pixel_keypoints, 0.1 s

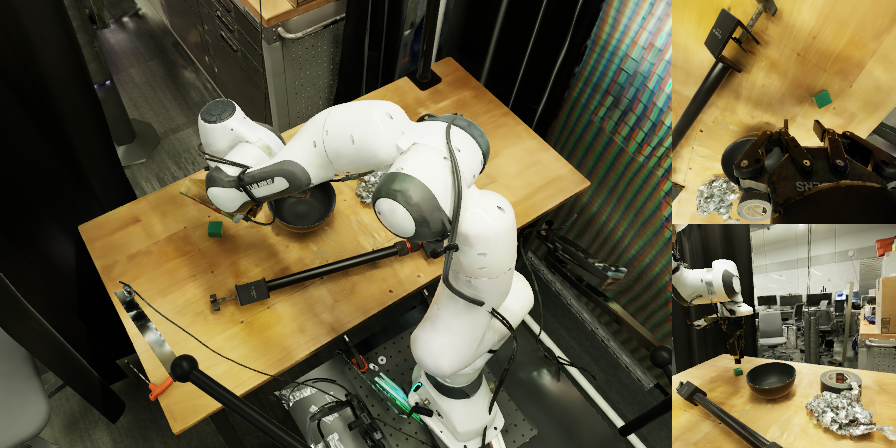R -227 -28 1363, -3 53 85, -87 -44 24, 45. Camera 1210, 0 -56 -83

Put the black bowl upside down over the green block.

R434444483443497486427472489
